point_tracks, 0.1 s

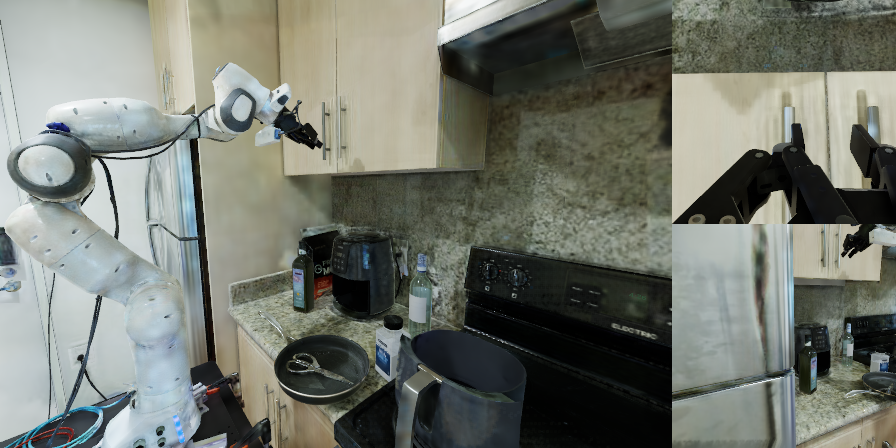R -70 -269 936, 69 40 61, -61 -13 78, 39. Camera 549, -1 -99 -15
0: (287.6, 123.2, 0.864)
1: (320.5, 144.4, 0.913)
2: (310.9, 145.9, 0.959)

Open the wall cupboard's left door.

0: (281.4, 119.7, 0.888)
1: (315.2, 136.5, 0.941)
2: (305.8, 138.7, 0.987)
